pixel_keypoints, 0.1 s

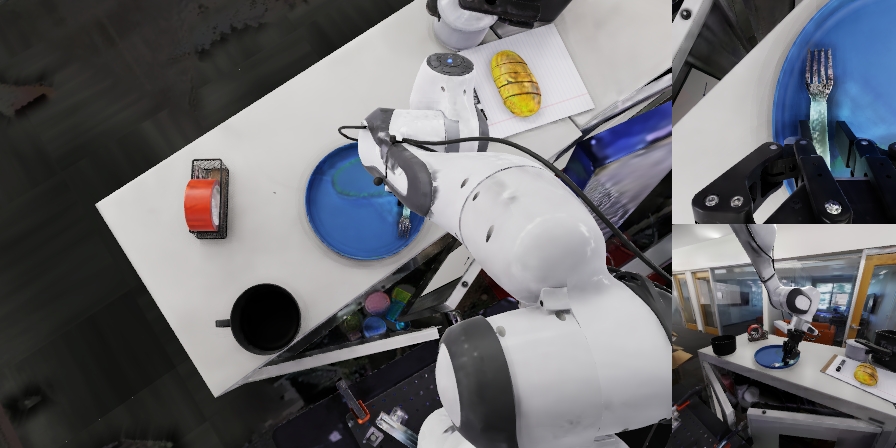R 145 -48 1010, -6 54 84, -99 -16 4, 26. Camera 994, 0 -22 -97

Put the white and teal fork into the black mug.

R583409501576467501567465500
